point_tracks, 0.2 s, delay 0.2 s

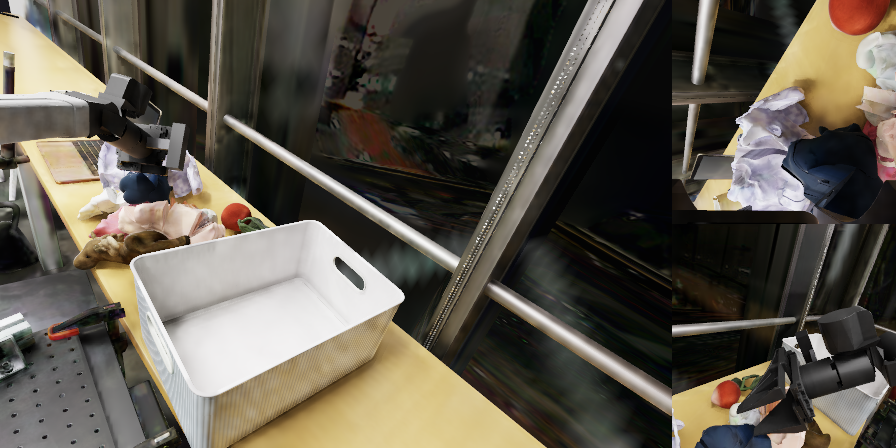R -449 -159 821, -3 10 99, -12 99 -10, 53. Camera 560, 22 -84 -49
0: (110.1, 137.2, 0.701)
1: (143.9, 139.9, 0.825)
2: (138.4, 170.5, 0.817)

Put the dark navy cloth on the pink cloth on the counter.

0: (104.1, 133.0, 0.684)
1: (138.9, 137.7, 0.807)
2: (133.1, 168.6, 0.798)
